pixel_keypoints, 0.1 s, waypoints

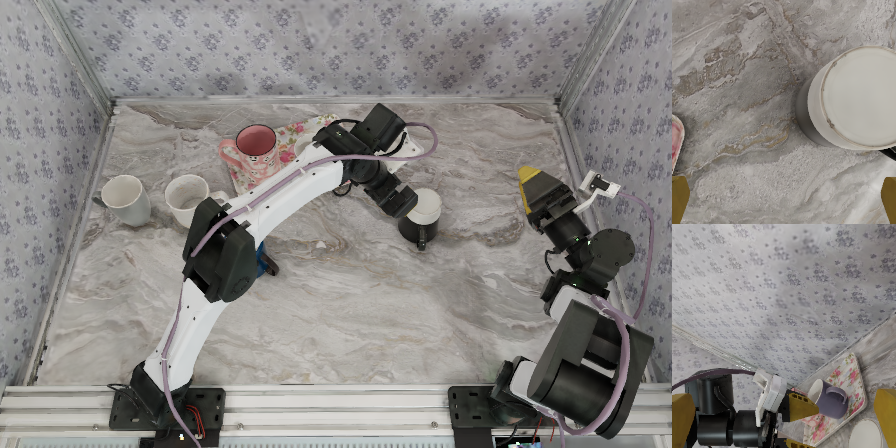R 322 -75 852, -50 -81 31, 35 14 92, 93. L 103 -74 990, 41 18 90, 60 68 -41, 92. Camera 958, 0 -50 -87

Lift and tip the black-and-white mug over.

R733520500688422498688446504 L552444479592497478554435482
